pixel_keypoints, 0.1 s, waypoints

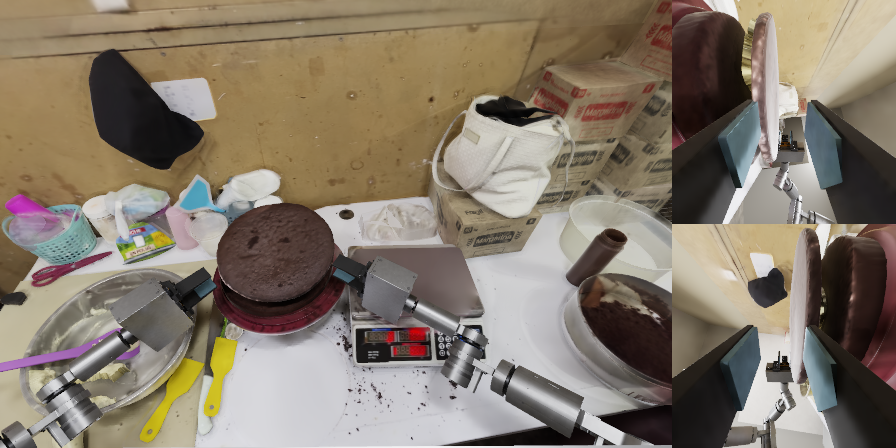R 11 93 678, -86 -41 31, -1 62 79, 34. L -271 118 664, 70 -55 45, 1 -62 -78, 34. Base. Camera 792, -1 -72 -70

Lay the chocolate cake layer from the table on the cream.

R561605488509556491509573485 L308646482361577488369594481 B500500500
